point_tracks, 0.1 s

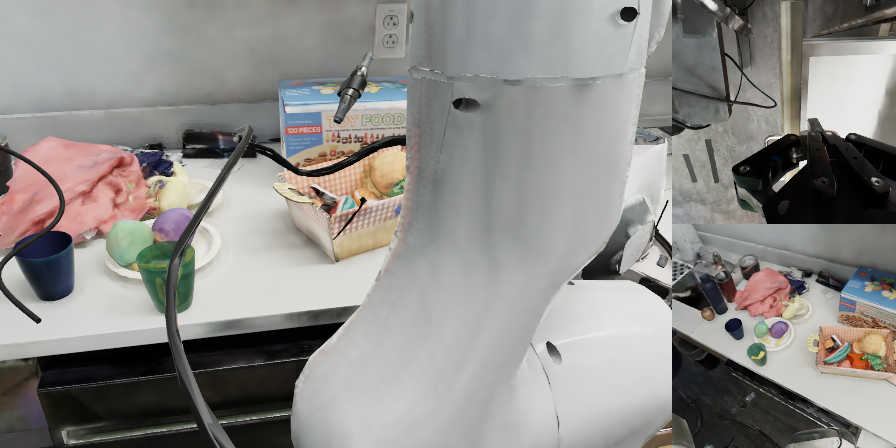R 330 188 819, 9 82 56, -18 -54 82, 0. Camera 727, 0 -87 -49
0: (595.8, 296.4, 0.752)
1: (586.3, 369.9, 0.811)
2: (578.6, 358.9, 0.827)

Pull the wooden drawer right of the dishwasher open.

0: (599.6, 302.0, 0.745)
1: (590.7, 376.0, 0.803)
2: (582.7, 364.5, 0.821)
